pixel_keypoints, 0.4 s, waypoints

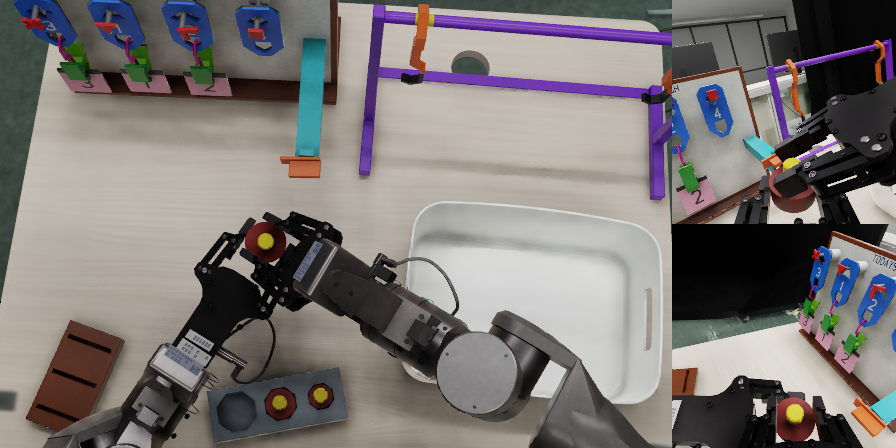R -70 16 819, -77 -43 47, 53 -84 11, 34. L -72 19 849, 55 -83 12, 83 55 2, 41. Camera 975, 0 -28 -96

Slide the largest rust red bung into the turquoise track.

R539624490427574491458499491 L363676500449548500409508501
